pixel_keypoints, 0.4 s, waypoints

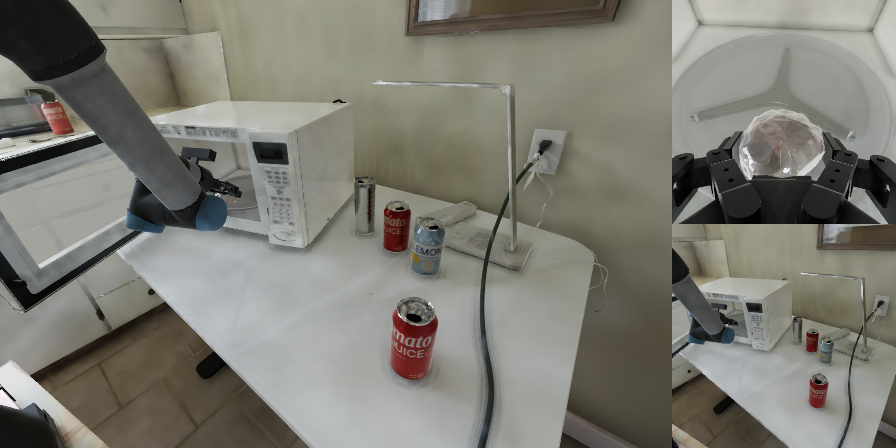R -330 -95 921, 30 17 94, 94 13 -32, 67. Camera 455, -5 -87 -50

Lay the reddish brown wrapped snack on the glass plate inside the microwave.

R364437506386452499398455514
